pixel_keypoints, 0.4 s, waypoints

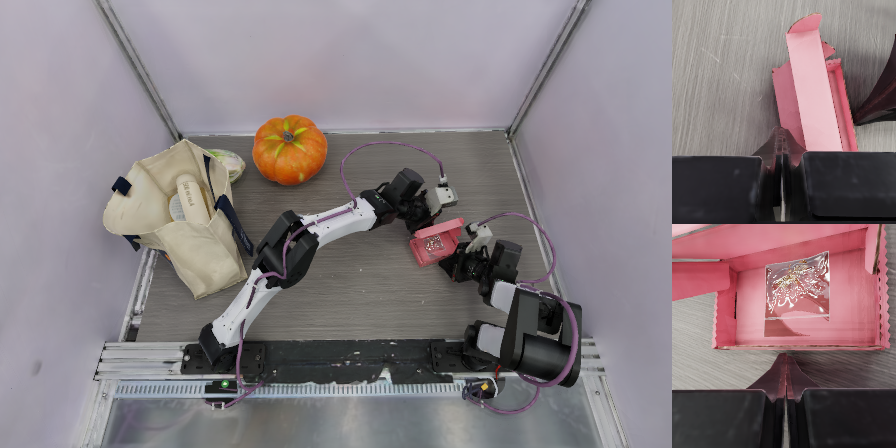R 299 106 1021, -45 -35 82, 89 -10 44, 0. L 261 2 1011, 84 17 52, 15 84 -52, 0. Camera 962, -2 -50 -87

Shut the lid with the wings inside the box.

R640586500604556500610554500 L564488478599503478596494478
